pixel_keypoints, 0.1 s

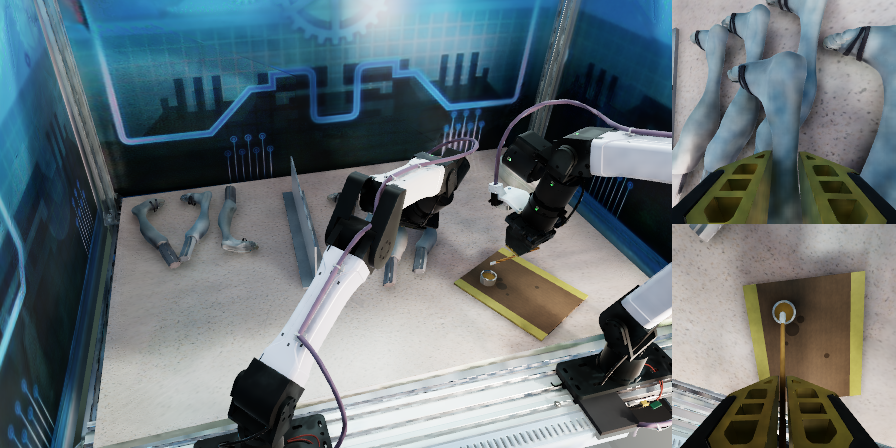R 345 49 979, -13 68 73, 81 -35 48, 3. L 147 -5 1176, -29 29 91, 95 21 24, 17. Camera 751, 1 -80 -60

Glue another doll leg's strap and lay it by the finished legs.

R709472500679541501684536498 L588471500569498498560495502
